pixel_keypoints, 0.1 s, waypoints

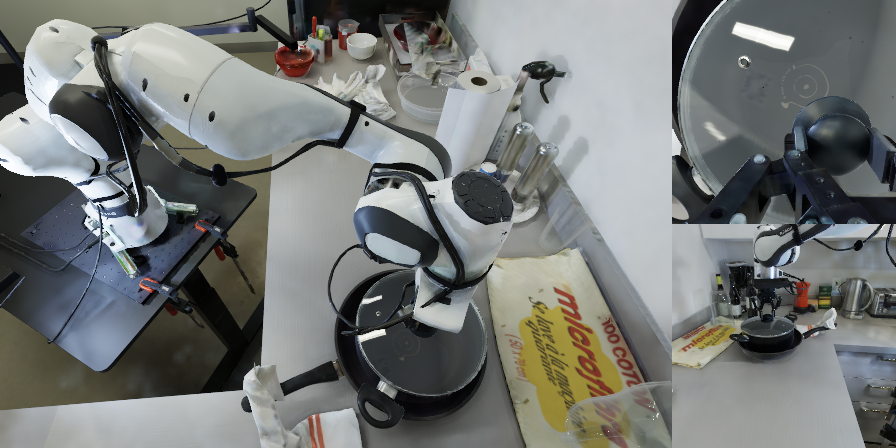R 163 174 646, 1 60 80, 91 -34 24, 46. Camera 778, -1 -60 -80

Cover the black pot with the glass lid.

R602597500581644507594637492
